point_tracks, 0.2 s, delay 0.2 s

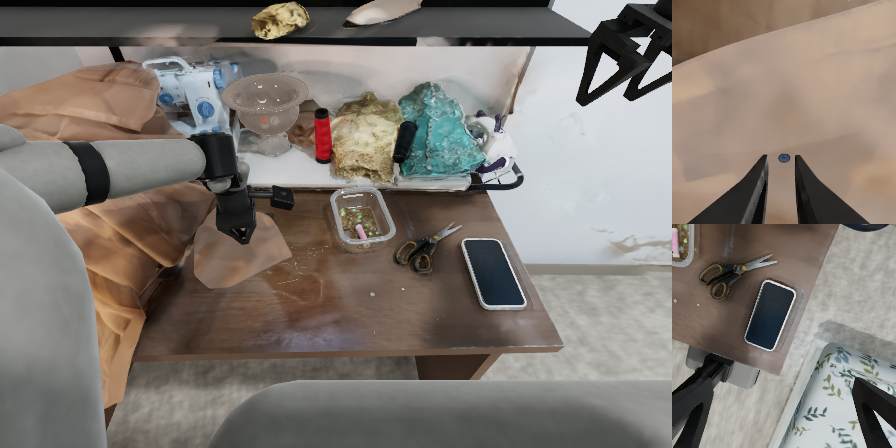R 353 -168 426, -15 58 80, 93 -19 31, 89. L -188 26 677, -1 69 72, 21 71 -67, 17. Base. Camera 527, 1 -69 -72
0: (709.5, -15.1, 0.330)
1: (581.6, 96.1, 0.409)
2: (638.8, 90.7, 0.443)
10: (231.0, 191.9, 0.591)
11: (244.2, 243.4, 0.665)
12: (243.8, 230.1, 0.690)
base: (0.000, 0.000, 0.000)

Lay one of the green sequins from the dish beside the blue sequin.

0: (709.6, -15.2, 0.330)
1: (581.6, 95.9, 0.409)
2: (638.8, 90.6, 0.443)
10: (233.9, 172.5, 0.568)
11: (247.0, 227.7, 0.643)
12: (246.5, 214.2, 0.668)
